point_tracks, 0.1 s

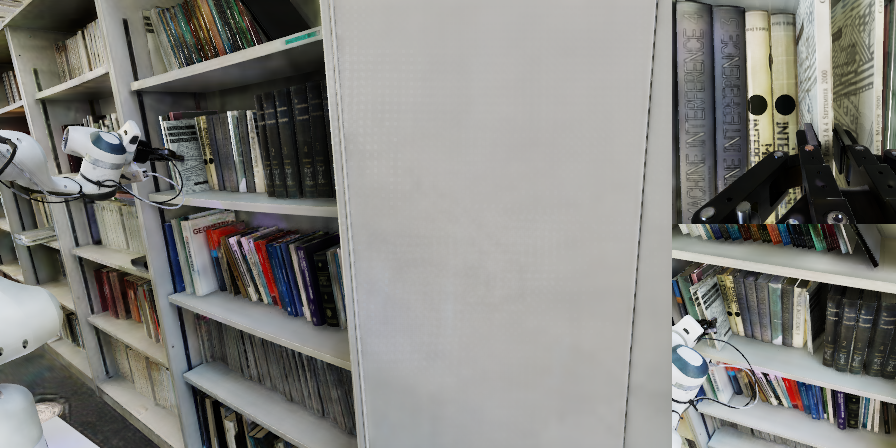R -530 -220 1400, 62 4 78, -78 2 62, 16. Camera 613, -9 -97 -22
0: (144.2, 152.5, 1.306)
1: (182.1, 158.2, 1.388)
2: (176.2, 159.4, 1.411)

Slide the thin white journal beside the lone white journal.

0: (145.1, 153.4, 1.312)
1: (181.4, 158.5, 1.400)
2: (178.2, 159.4, 1.413)
